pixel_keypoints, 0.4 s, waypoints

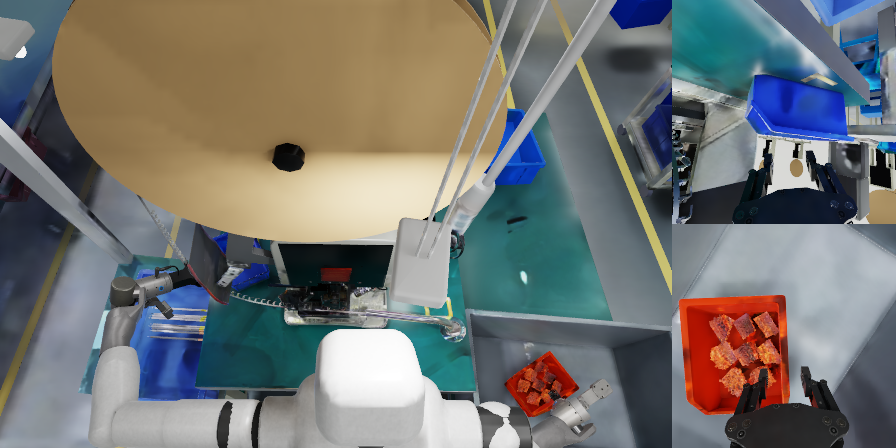R 699 557 1321, 37 25 89, 50 76 -42, 40. L -372 137 1262, 65 -17 74, -70 -52 49, 40. Camera 1550, -1 -47 -88

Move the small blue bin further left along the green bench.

R726773500716754499728777502 L342586496377566491384586499
